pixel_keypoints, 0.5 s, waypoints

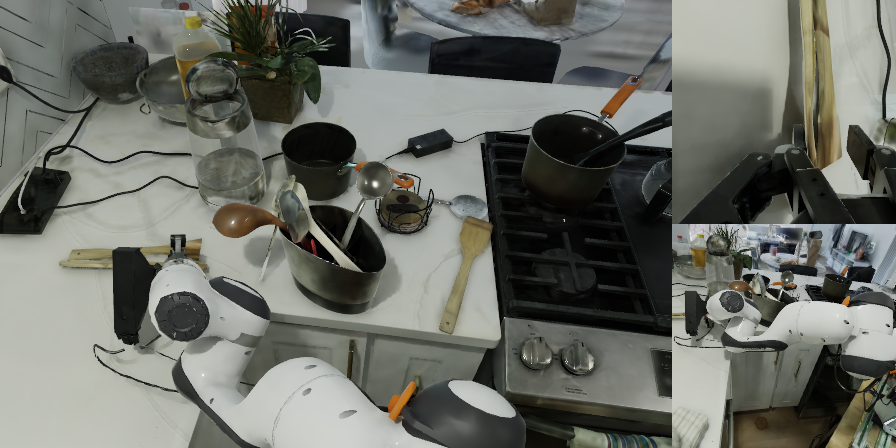R -317 75 972, -34 -14 93, 4 -99 -13, 32. Camera 791, 0 -69 -73

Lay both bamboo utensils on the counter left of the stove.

R342596466340592470340553470
